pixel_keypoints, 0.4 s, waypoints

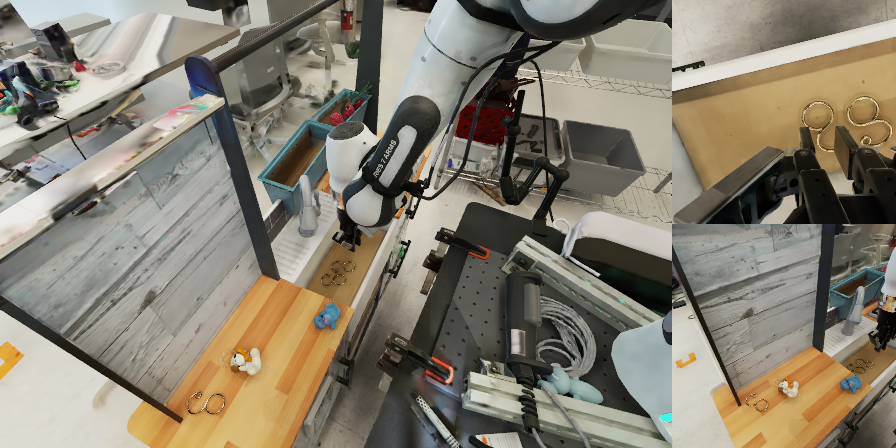R 49 54 875, 9 67 74, -62 62 -49, 23. Camera 807, 0 -67 -74

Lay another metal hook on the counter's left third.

R513503571520540560513552566
